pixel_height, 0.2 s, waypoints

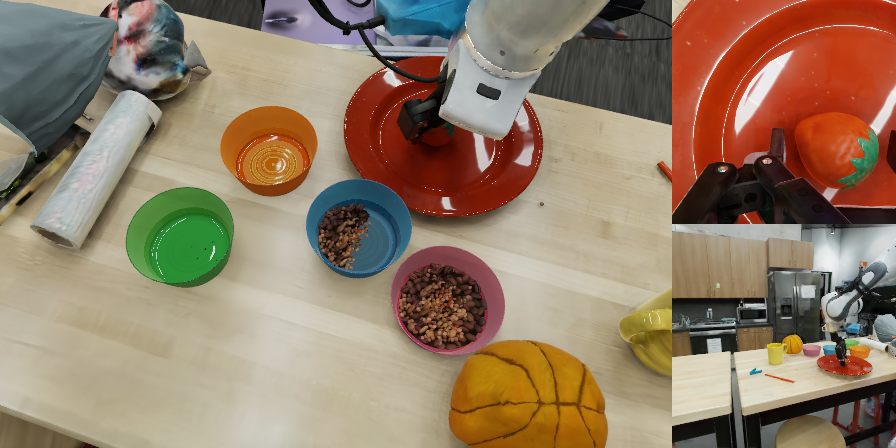R 132 510 401, -12 96 26, 90 0 43, 67. Camera 540, 0 89 45, 100 0 0

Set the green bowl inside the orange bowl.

R436126032500501499499
